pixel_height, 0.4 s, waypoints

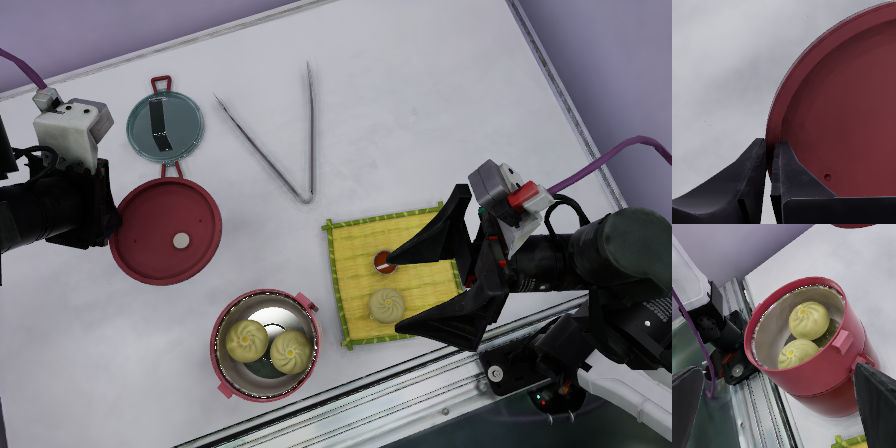R 69 460 38, -100 2 -3, -1 50 87, 82. L -292 538 137, 11 88 45, 98 -2 -20, 8. Camera 755, 0 97 23, 100 0 0

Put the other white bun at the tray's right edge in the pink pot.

R399289297498497501500 L111214223502501500492
